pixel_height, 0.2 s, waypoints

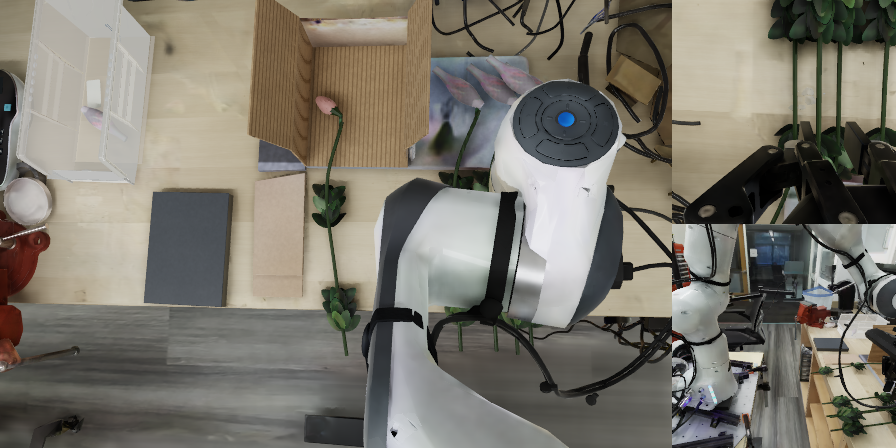R 123 735 88, 7 99 -9, -100 7 0, 29. Camera 865, -15 98 12, 99 15 0

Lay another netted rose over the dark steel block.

R517224128500500501499
